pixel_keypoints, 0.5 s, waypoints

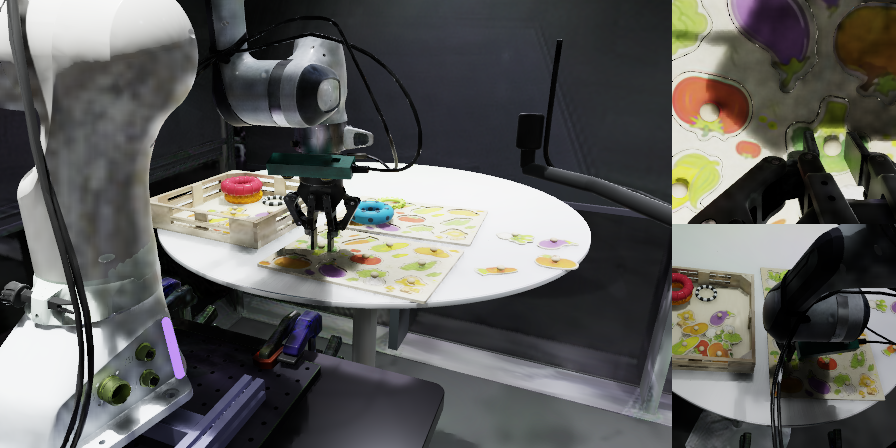R -26 33 969, 0 94 33, -96 -9 25, 27. Camera 371, 0 -94 -33

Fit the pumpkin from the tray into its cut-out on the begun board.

R458372494474471497452470497
